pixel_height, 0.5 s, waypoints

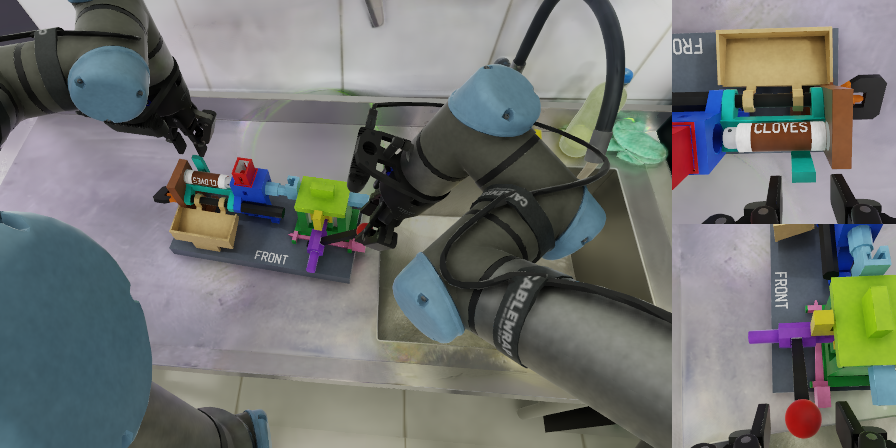R 23 587 319, -41 91 8, 19 0 98, 48. L -280 585 480, 0 100 0, -98 0 19, 35. Camera 1020, -4 88 48, 100 4 0

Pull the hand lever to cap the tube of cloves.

R362228420500500500501 L191147435500500500499
